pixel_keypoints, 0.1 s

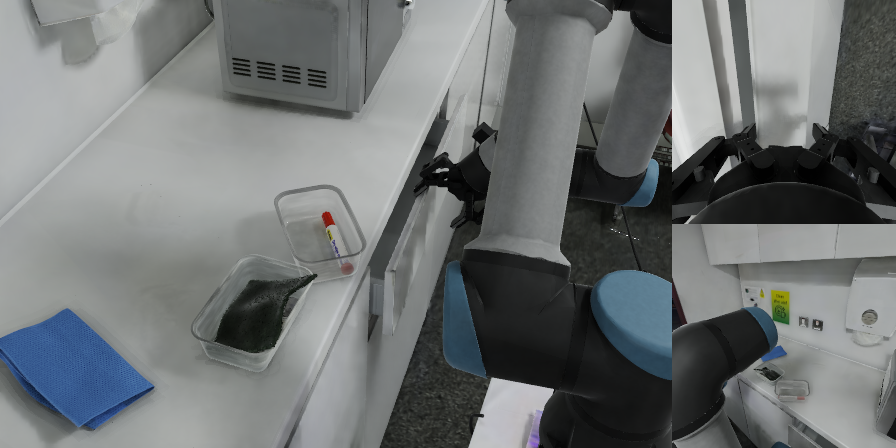R 185 -30 1425, -56 50 66, 76 62 18, 85. Camera 786, 0 -77 -64

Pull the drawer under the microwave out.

R655417492592451496638500492
